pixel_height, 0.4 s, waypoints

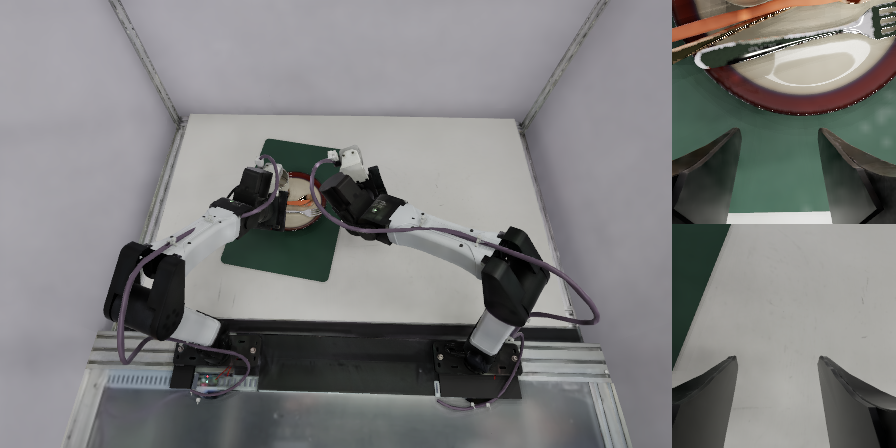R 73 766 509, 11 48 87, 92 -37 9, 58. L -174 869 497, 14 80 59, 98 -4 -17, 52. Camera 950, -1 87 49, 100 1 0

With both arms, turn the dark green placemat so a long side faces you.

R357181150503505533489 L246224083502501495491
